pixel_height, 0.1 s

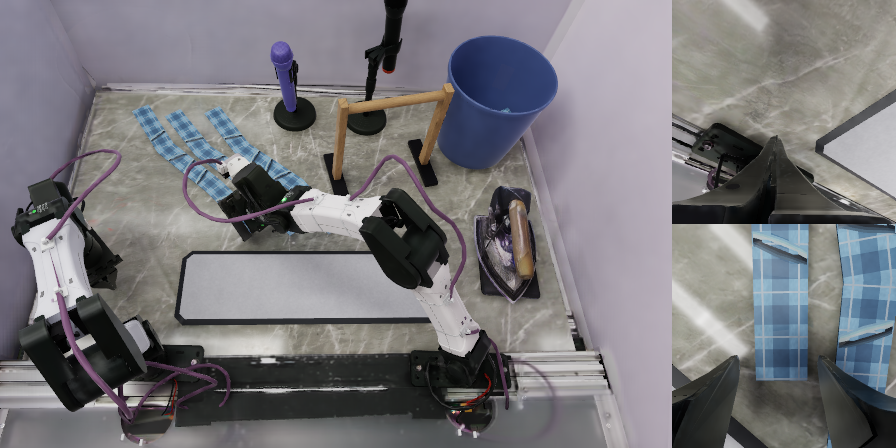R -144 950 545, -50 71 49, 70 1 71, 65. L -390 887 355, -11 99 11, 73 0 69, 0. Camera 980, 5 87 49, 100 -6 0

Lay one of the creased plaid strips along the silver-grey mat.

R251219017502502500501 L109282092500500500500
